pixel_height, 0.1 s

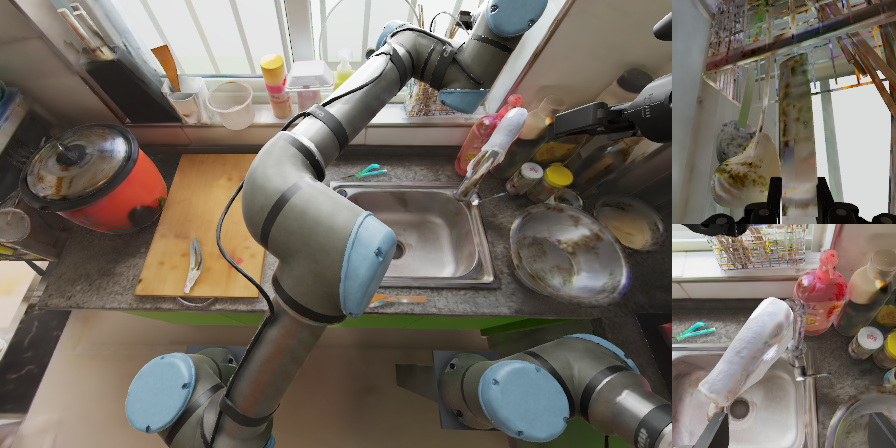R 374 332 318, 0 85 52, 100 1 -2, 88. L 338 387 702, 25 56 79, -95 -1 31, 24. Camera 941, -1 90 44, 100 2 0

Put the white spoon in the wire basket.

L480033543500500500476
